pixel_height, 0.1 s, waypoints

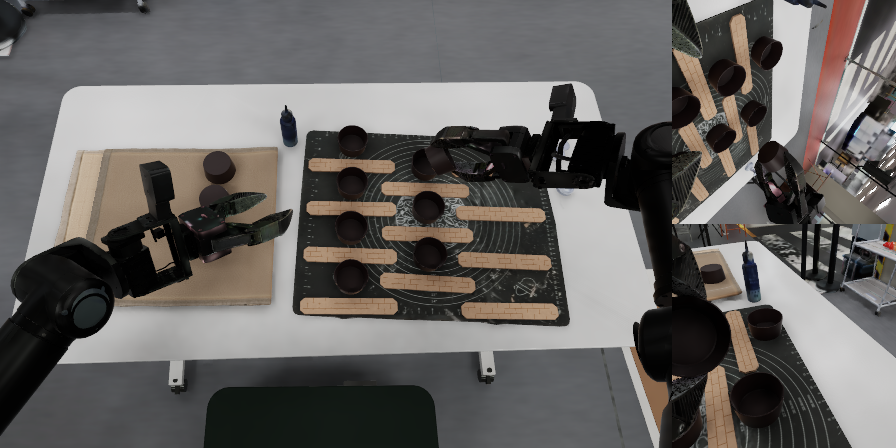R 204 725 431, -70 62 35, 57 79 -24, 61. L -72 708 324, 79 33 52, 61 -54 -58, 79. Camera 854, 2 93 38, 100 -2 0

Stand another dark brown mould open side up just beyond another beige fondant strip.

R460146114511497471489 L260209130497502525501
